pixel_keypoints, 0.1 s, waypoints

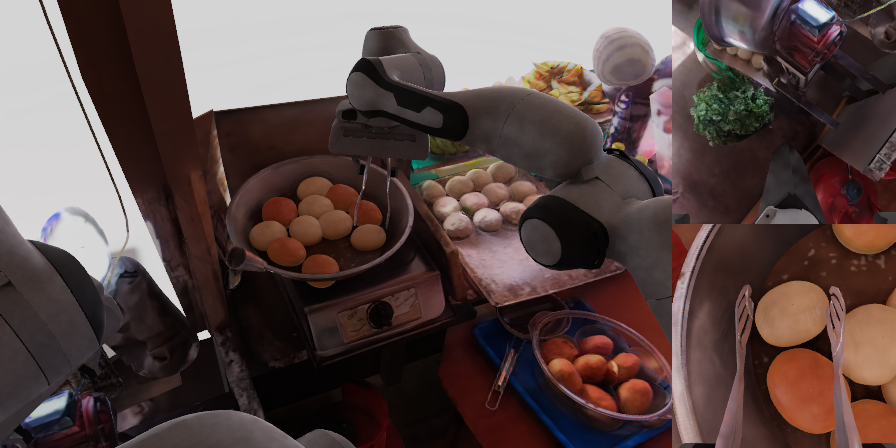R 86 -110 1201, -2 87 49, -99 -9 11, 55. L -307 195 640, 1 74 68, 50 -59 64, 78. Camera 983, 0 -74 -67

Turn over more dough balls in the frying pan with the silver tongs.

R543356508558441509520435509 L182666500256715500185820500
